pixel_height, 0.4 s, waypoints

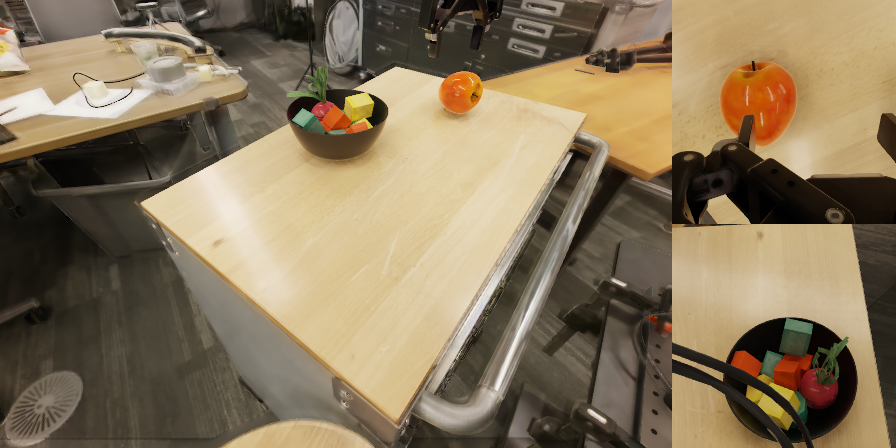R 205 195 622, 3 100 -7, -91 0 -42, 88. Camera 313, -2 70 71, 100 2 0

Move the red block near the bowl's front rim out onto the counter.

R381063136482494492465
